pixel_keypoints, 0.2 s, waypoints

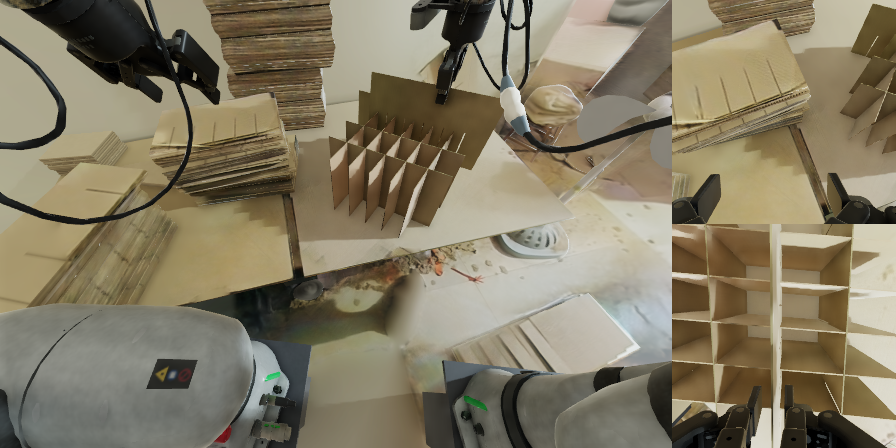R 251 -302 564, 6 56 82, 50 -73 46, 23. L -224 -191 367, 8 10 99, 99 9 -9, 89. Camera 588, -5 -56 -83

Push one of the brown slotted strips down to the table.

R625217500603315503609304497
